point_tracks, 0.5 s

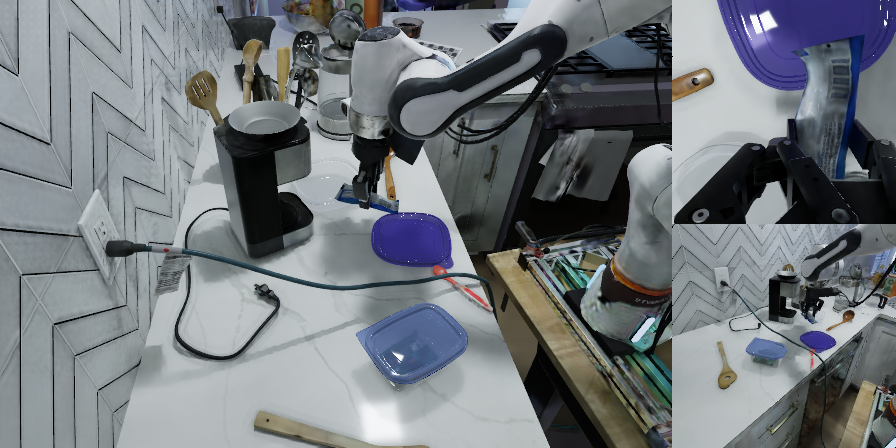R 69 -56 971, 1 74 67, -37 62 -68, 45. Camera 688, 0 -76 -66
0: (371.0, 149.8, 0.891)
1: (373.3, 188.9, 0.994)
2: (363.3, 206.8, 0.949)

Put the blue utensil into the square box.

0: (343.8, 129.2, 0.945)
1: (345.4, 174.0, 1.032)
2: (341.9, 180.1, 1.014)
